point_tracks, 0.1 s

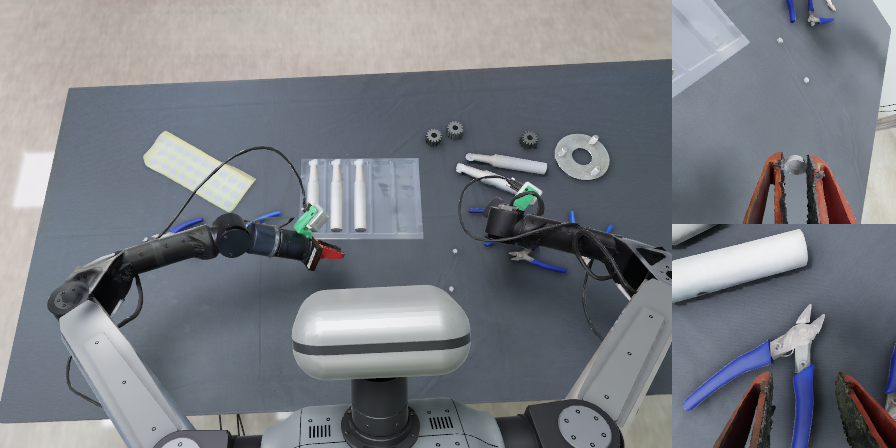R 405 -13 1191, 38 -8 92, 75 60 -26, 31. L 2 61 1060, 84 17 51, 40 42 -81, 10. Camera 1165, -2 -39 -92
0: (505.8, 222.5, 1.081)
1: (500.4, 211.9, 1.198)
2: (519.0, 225.1, 1.185)
10: (285.0, 245.0, 0.999)
11: (339.8, 257.1, 1.047)
12: (333.8, 250.3, 1.072)

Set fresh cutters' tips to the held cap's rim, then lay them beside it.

0: (504.0, 225.0, 1.095)
1: (499.1, 214.4, 1.212)
2: (517.8, 227.8, 1.198)
10: (286.0, 244.8, 0.996)
11: (339.1, 256.3, 1.052)
12: (334.9, 252.0, 1.068)
